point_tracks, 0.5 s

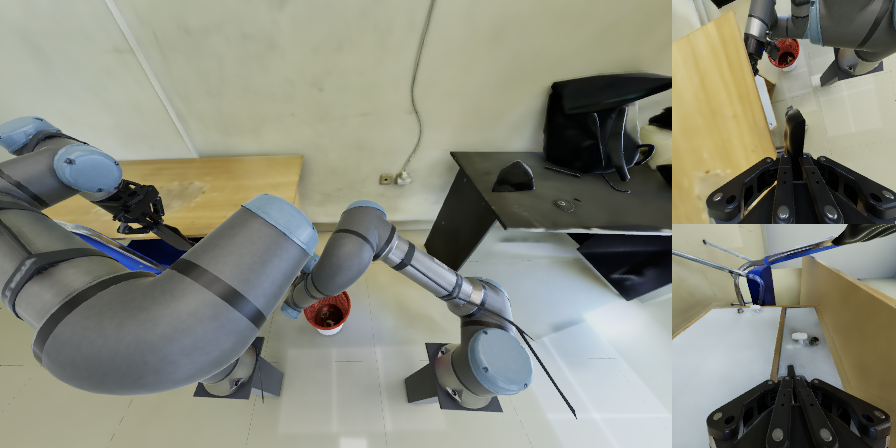R -334 45 888, -82 -34 46, -9 -72 -69, 0. L -525 15 606, 7 57 82, -23 81 -54, 9. Camera 548, -3 -70 -72
0: (279.2, 244.6, 0.833)
1: (261.3, 235.7, 0.895)
2: (259.7, 232.6, 0.881)
10: (125.2, 203.1, 0.507)
11: (158.7, 233.0, 0.598)
12: (165.3, 225.1, 0.614)

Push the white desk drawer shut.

0: (278.1, 250.5, 0.830)
1: (261.6, 244.3, 0.906)
2: (256.8, 235.1, 0.865)
10: (125.0, 203.0, 0.507)
11: (159.6, 231.8, 0.600)
12: (164.2, 226.2, 0.611)
